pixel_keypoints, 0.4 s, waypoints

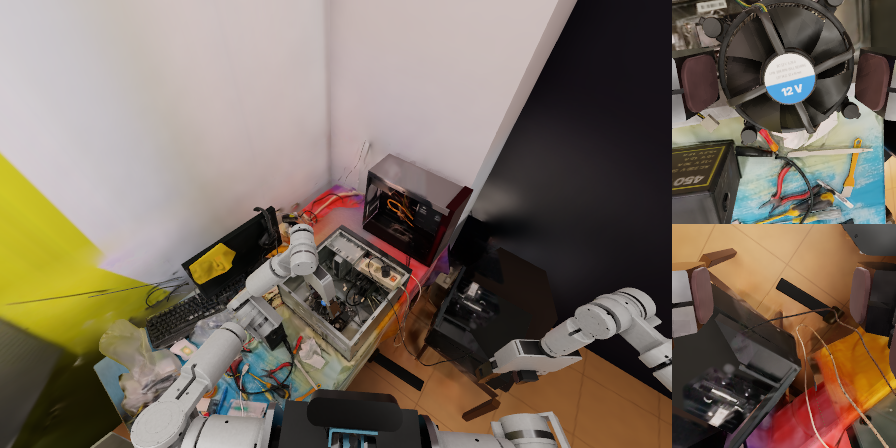R 515 485 913, -1 65 76, -100 -6 4, 101. L -44 319 1142, 11 65 75, 62 54 -57, 84. Camera 1313, 0 -66 -75

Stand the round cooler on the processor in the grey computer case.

L479573554491604562476583548
